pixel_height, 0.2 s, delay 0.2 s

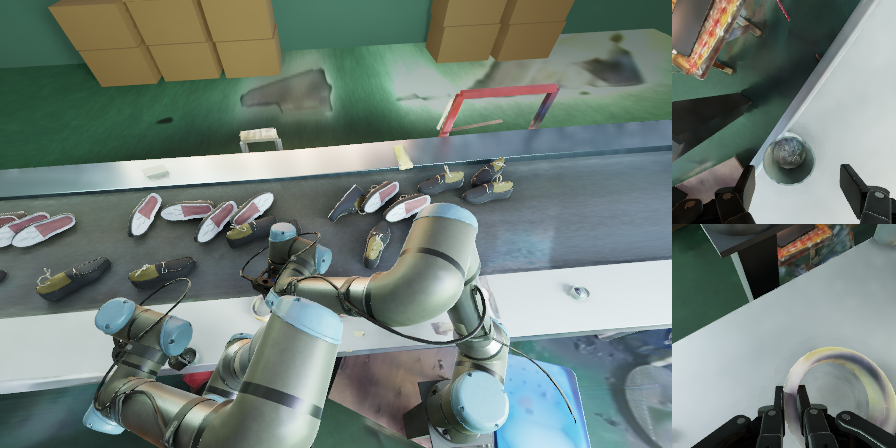R -233 931 376, -21 88 -43, -90 0 43, 14. L -495 902 237, 0 100 0, -64 0 77, 76. Camera 978, -2 78 63, 100 3 0

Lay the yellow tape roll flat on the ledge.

R277312031500500500486 L187356051500500500499
